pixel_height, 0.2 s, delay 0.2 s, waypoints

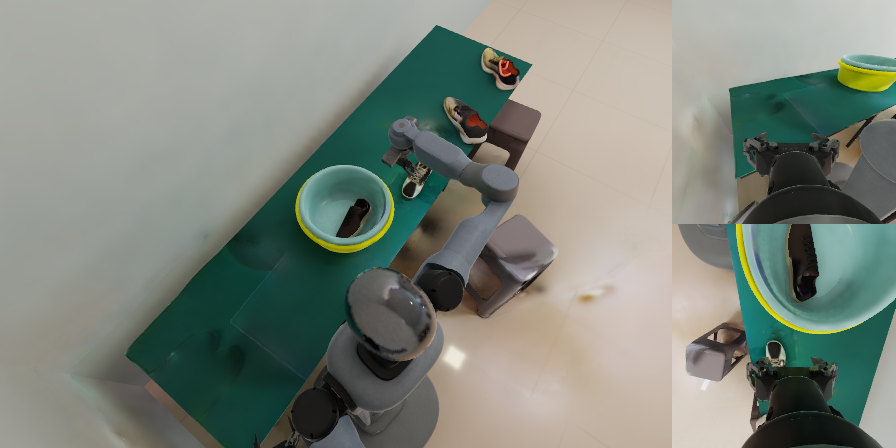R 257 1200 896, 13 97 21, -78 -4 63, 97. L -195 1264 -12, -38 59 71, 88 1 47, 103. Camera 1388, 0 88 48, 100 0 0

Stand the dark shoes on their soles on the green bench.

R374181208498495495501 L272425123500500500500
